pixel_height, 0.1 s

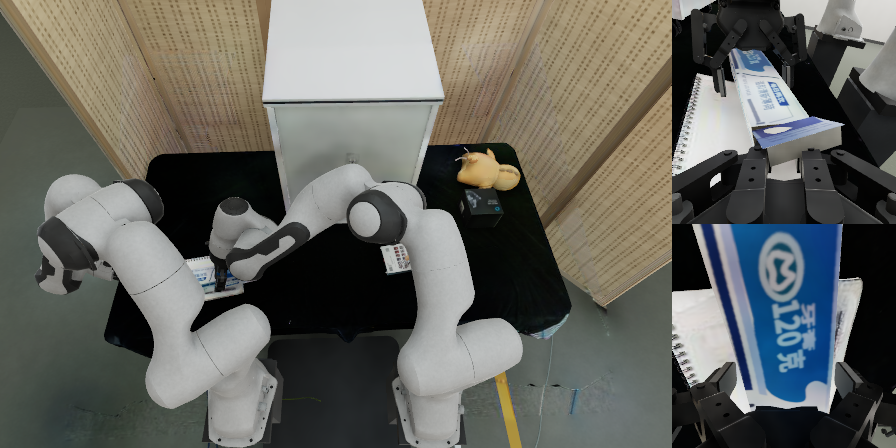R -358 1148 502, -33 93 -19, 19 -13 -97, 85. L -484 1124 474, 90 40 -14, -6 -20 -98, 18. Camera 1182, 1 86 52, 100 -1 0

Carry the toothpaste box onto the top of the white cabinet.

R217277039496495498499 L172284044499503500501
